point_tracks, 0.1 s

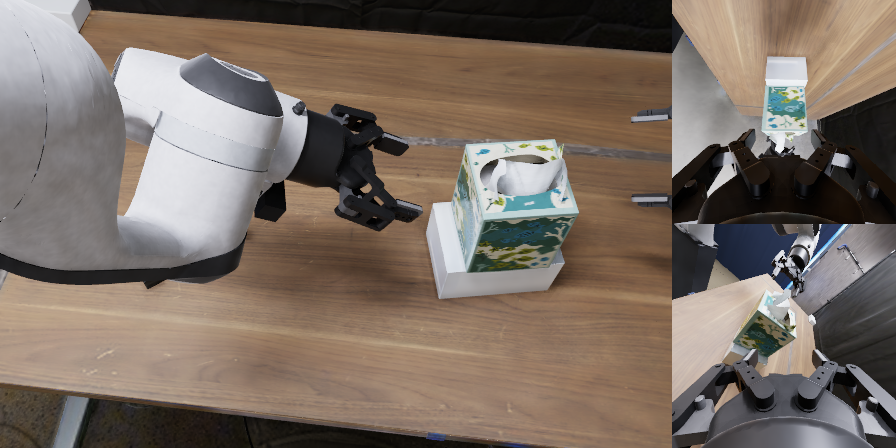R 354 -76 731, -88 0 47, -8 -98 -16, 85. L 81 -51 709, 84 21 50, -11 -84 53, 85. Camera 796, 0 -54 -84
0: (760.8, 153.8, 0.674)
1: (637.9, 203.1, 0.739)
2: (637.5, 113.8, 0.723)
10: (316.6, 150.9, 0.649)
11: (399.4, 143.9, 0.737)
12: (414.7, 217.8, 0.681)

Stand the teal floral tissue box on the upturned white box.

10: (317.4, 149.2, 0.652)
11: (399.4, 142.2, 0.740)
12: (415.1, 215.6, 0.684)
